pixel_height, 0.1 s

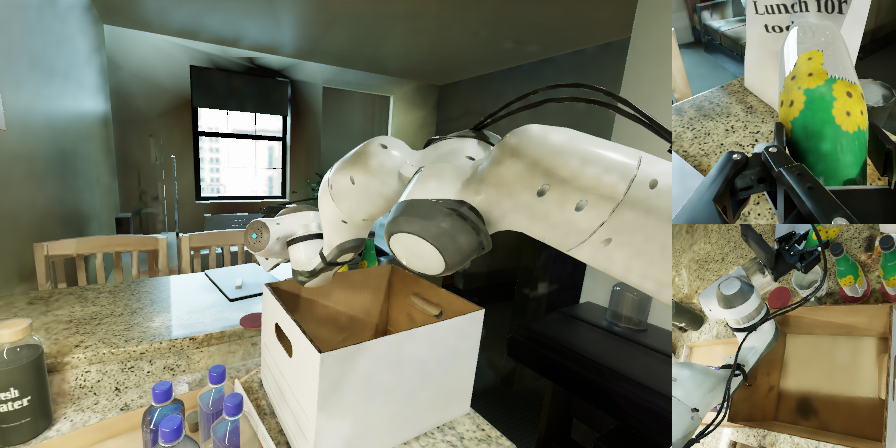R -76 270 985, 26 30 92, 96 -1 -27, 59. Camera 549, 1 19 98, 100 -4 0

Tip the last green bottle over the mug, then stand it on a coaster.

R309248279500500500460
